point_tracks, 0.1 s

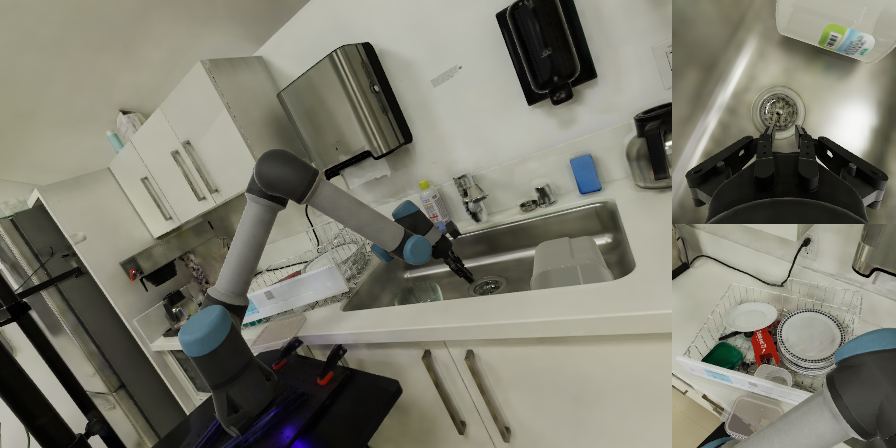R 408 160 1053, 71 71 7, -19 27 -94, 32. Camera 572, -45 -88 -18
0: (441.0, 248.5, 1.045)
1: (466.1, 272.2, 1.078)
2: (469.1, 279.3, 1.028)

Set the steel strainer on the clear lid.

0: (442.9, 248.4, 1.062)
1: (469.5, 270.2, 1.092)
2: (471.8, 277.7, 1.044)
